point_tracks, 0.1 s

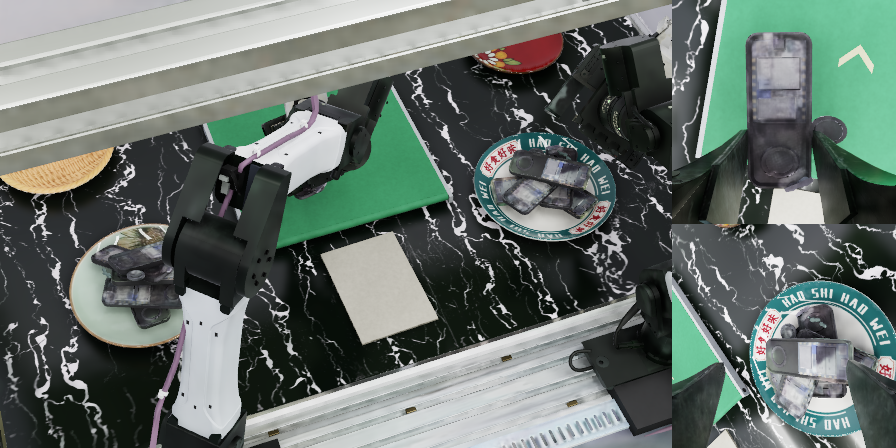R 332 -137 1413, -3 -24 97, 82 55 16, 86. L -49 -74 1430, -40 -7 91, 85 -40 34, 47. Camera 1198, 0 -61 -80
0: (608.2, 136.0, 1.296)
1: (551.8, 99.5, 1.404)
2: (613.6, 144.2, 1.421)
10: (334.7, 172.4, 1.321)
11: (320.7, 160.8, 1.442)
12: (278.5, 179.4, 1.419)

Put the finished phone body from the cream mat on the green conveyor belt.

0: (608.2, 136.0, 1.296)
1: (551.9, 99.5, 1.404)
2: (613.6, 144.2, 1.421)
10: (299.2, 125.4, 1.366)
11: (282.9, 120.4, 1.482)
12: (269.0, 124.8, 1.477)
